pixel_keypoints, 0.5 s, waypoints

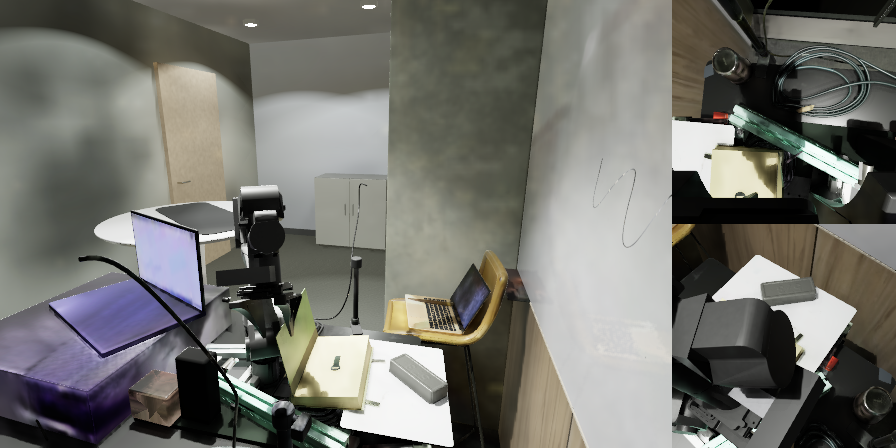R -111 203 727, 9 99 -11, -98 11 17, 52. Camera 585, 0 -97 -25

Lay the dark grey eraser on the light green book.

R477589445495680497462676496
